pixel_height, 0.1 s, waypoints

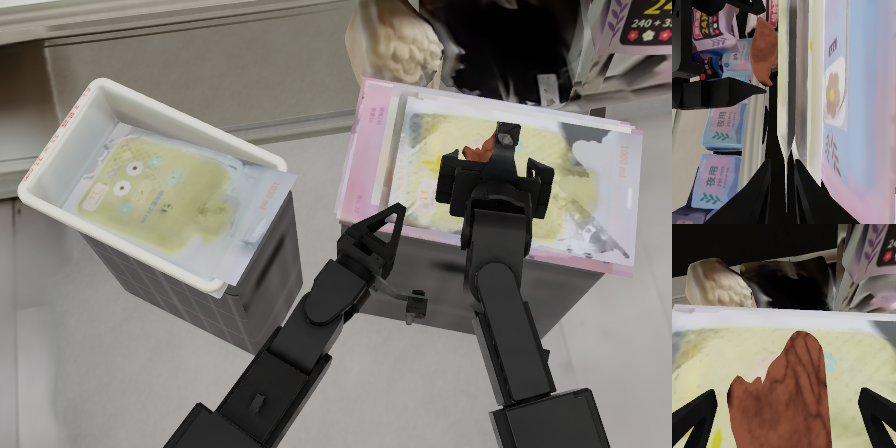R 204 980 473, 13 55 82, 99 -2 -14, 92. L 80 1013 413, 58 -1 81, 1 100 0, 16. Camera 1542, 0 93 37, 100 0 0

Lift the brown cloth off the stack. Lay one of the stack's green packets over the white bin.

R487161554499500501482 L398212526499499499499
